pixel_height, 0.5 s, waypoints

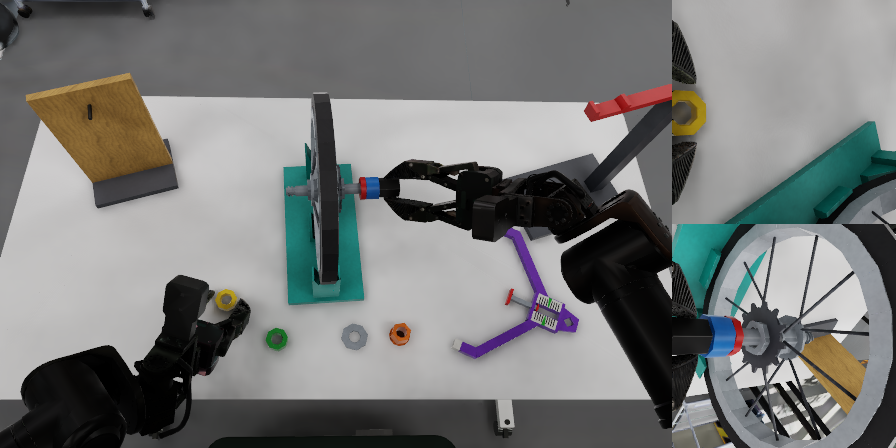R 103 698 390, -83 45 34, -5 -66 75, 28. L -165 847 255, 17 70 69, 96 3 -26, 46. Camera 861, 2 90 42, 100 -3 0

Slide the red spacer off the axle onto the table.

R446184162500501499472 L240306065503503481502
